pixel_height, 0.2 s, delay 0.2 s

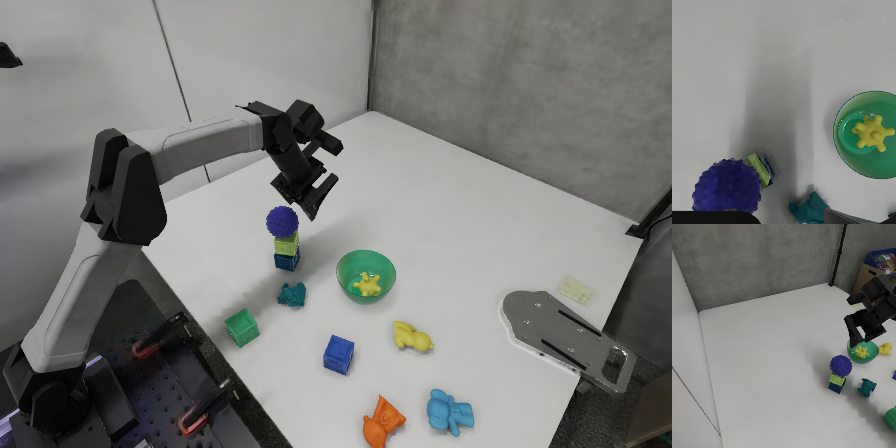R -76 504 584, 28 90 33, 70 4 -71, 74. Camera 741, 1 69 73, 100 -1 0

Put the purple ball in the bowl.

R277199261498481497499
